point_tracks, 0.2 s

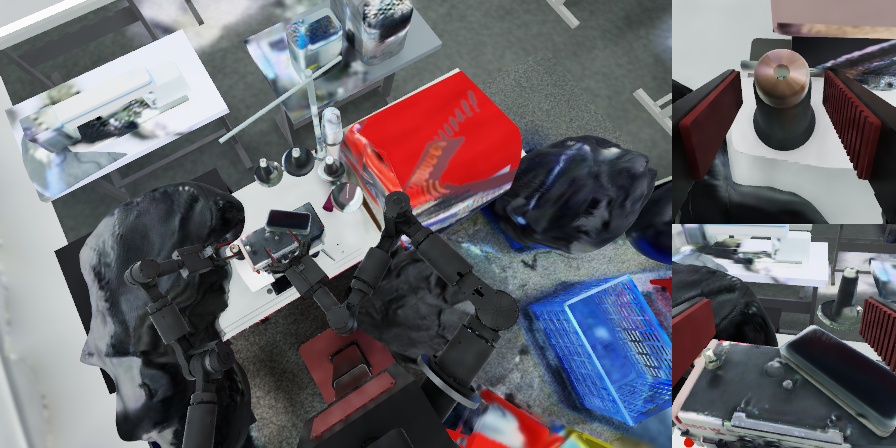R -190 50 1097, -60 -62 50, 77 -62 16, 85. L -394 97 1294, 54 -16 83, 56 80 -21, 51. Camera 1467, 0 -25 -97
0: (297.6, 264.8, 1.037)
1: (264.2, 249.7, 1.088)
2: (290.1, 229.4, 1.106)
10: (205.5, 257.1, 1.195)
11: (237.2, 257.1, 1.287)
12: (228.0, 241.9, 1.301)

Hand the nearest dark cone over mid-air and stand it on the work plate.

0: (297.5, 264.8, 1.036)
1: (264.1, 249.8, 1.089)
2: (290.2, 229.4, 1.106)
10: (205.5, 257.1, 1.195)
11: (237.6, 257.8, 1.286)
12: (227.6, 241.2, 1.302)
